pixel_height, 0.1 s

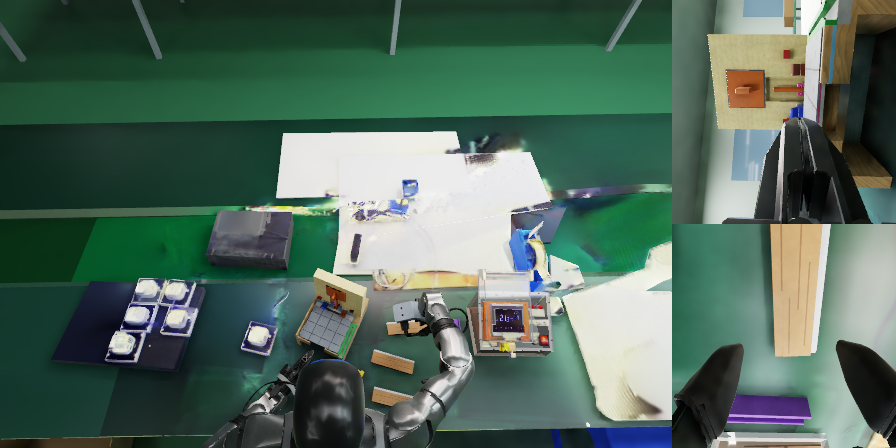R 237 1123 420, -6 100 0, -6 -1 100, 61. L -79 1092 322, 63 0 78, 0 100 0, 0. Camera 1178, -1 82 57, 100 1 0

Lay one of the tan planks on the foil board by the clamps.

R421321056500497494501 L311354086
